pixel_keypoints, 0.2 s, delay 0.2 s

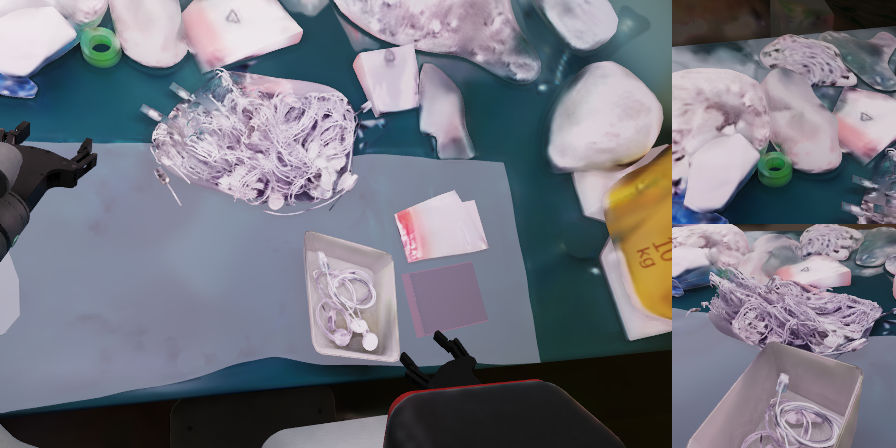R 135 192 781, -58 -55 60, 81 -37 45, 64. L -331 -96 609, -4 -60 80, 94 25 23, 64. Camera 858, 29 -25 -92

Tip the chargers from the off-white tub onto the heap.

R643781497570701508600675492
